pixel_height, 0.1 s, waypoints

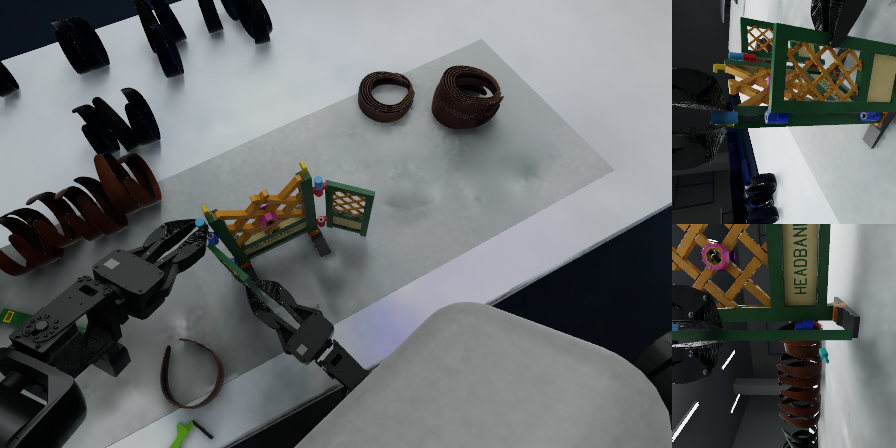R -148 714 169, -76 0 65, -65 0 -76, 10. L -218 590 235, 38 50 78, -89 -2 45, 13. Camera 872, 0 93 38, 100 0 0

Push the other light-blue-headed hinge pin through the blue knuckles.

R254287157500500500490 L200231270499499499487
